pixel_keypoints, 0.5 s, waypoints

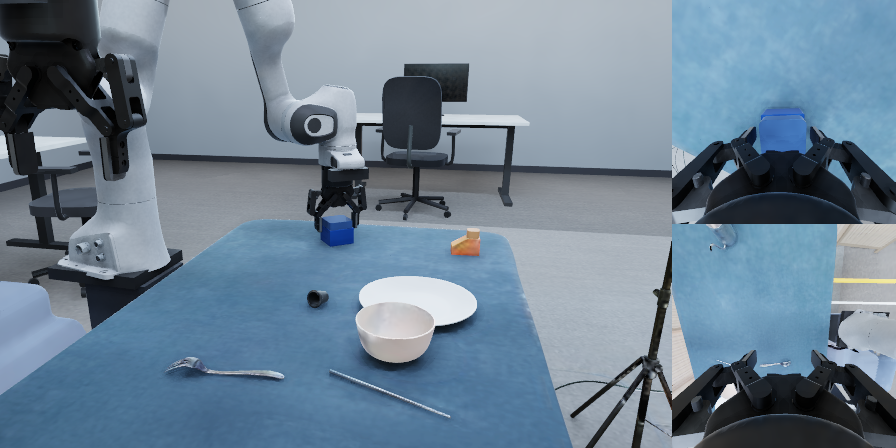R -238 -48 462, -1 96 27, -97 -7 22, 85. L 3 7 1264, 0 96 29, -92 11 -37, 85. Camera 402, 0 -96 -28

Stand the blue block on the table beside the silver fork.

L501436502481511501520504502
